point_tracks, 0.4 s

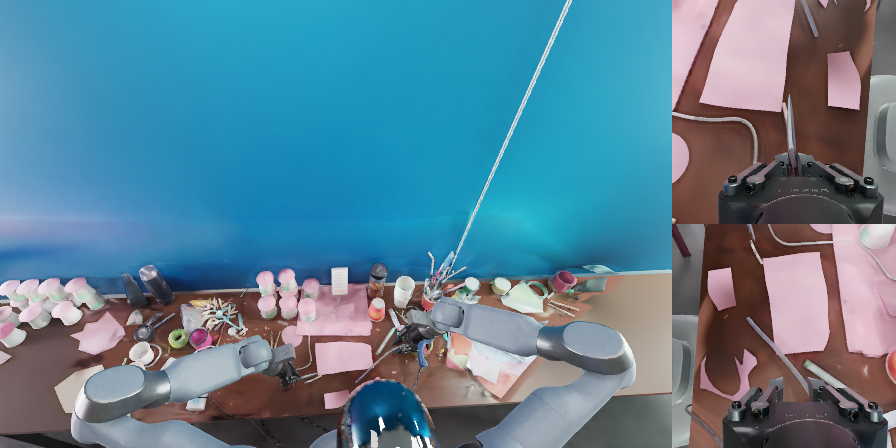R 209 446 1129, -42 61 67, 3 -73 69, 26. L -133 545 1116, 34 59 73, 23 70 -67, 11. Camera 1250, 0 -69 -72
0: (414.2, 336.1, 1.049)
1: (395.2, 355.3, 1.113)
2: (393.9, 342.4, 1.145)
10: (282.8, 369.7, 1.028)
11: (299.1, 382.9, 1.105)
12: (297.8, 373.7, 1.126)

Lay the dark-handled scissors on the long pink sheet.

0: (414.2, 336.2, 1.049)
1: (395.2, 355.6, 1.112)
2: (393.8, 342.3, 1.145)
10: (312.2, 354.1, 1.064)
11: (325.4, 367.2, 1.143)
12: (324.7, 361.6, 1.157)
